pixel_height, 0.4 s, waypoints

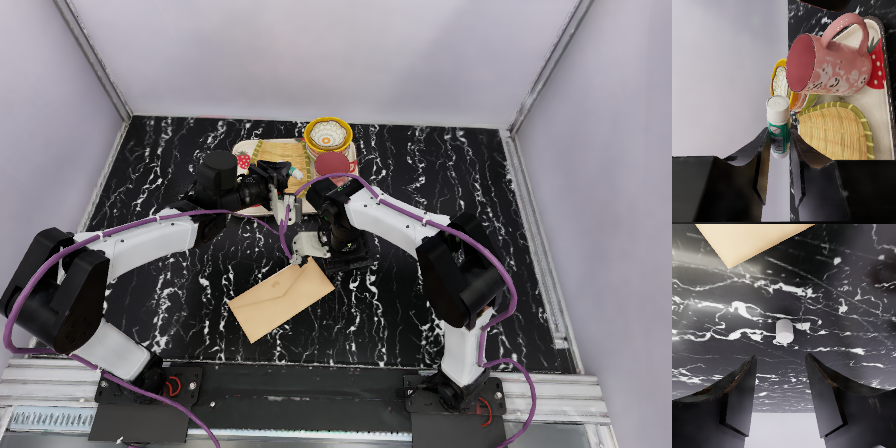R 70 812 402, 0 100 1, -22 -1 98, 49. L -89 681 544, 77 28 57, -1 90 -44, 19. Camera 870, 2 86 52, 100 -2 0

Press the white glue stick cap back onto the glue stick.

R358258058500500500499 L288173182498500500481
